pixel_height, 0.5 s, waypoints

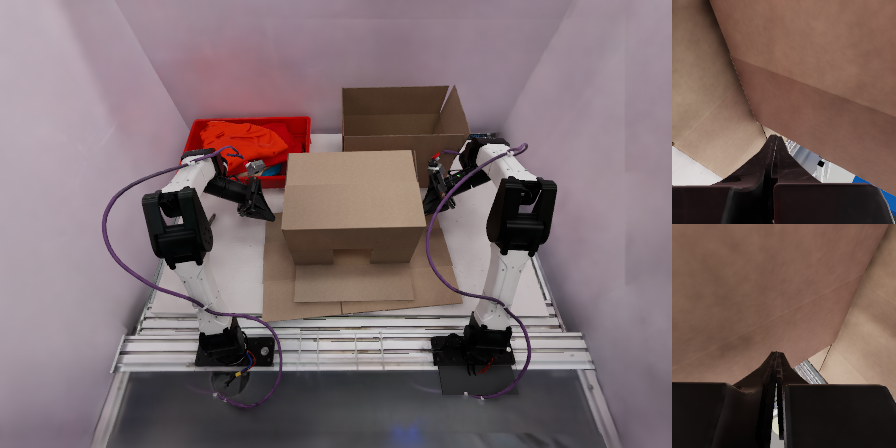R 223 730 471, -83 55 -12, 55 83 1, 0. L -205 741 469, 82 58 -1, 57 -81 -11, 0. Camera 855, -2 86 51, 100 2 0

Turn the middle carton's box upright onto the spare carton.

R421211125 L279216127483497496500
